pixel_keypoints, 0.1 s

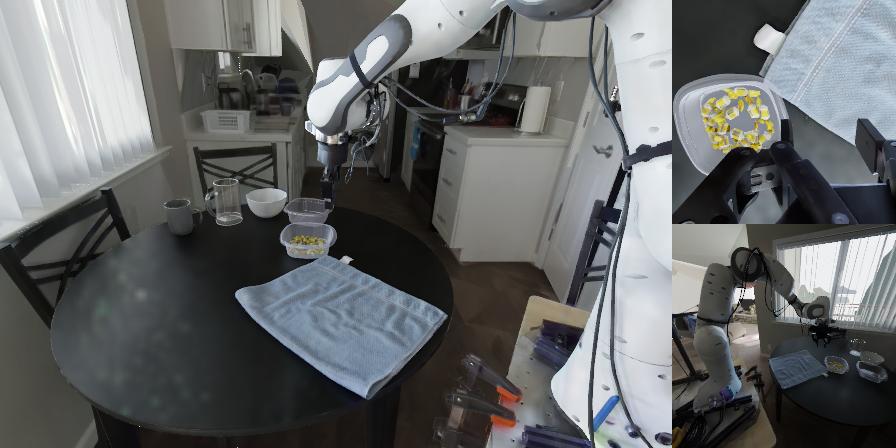R -13 -60 928, -4 85 53, -19 51 -84, 46. Camera 548, 2 -91 -41

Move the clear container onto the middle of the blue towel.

R470417559473468556469487551
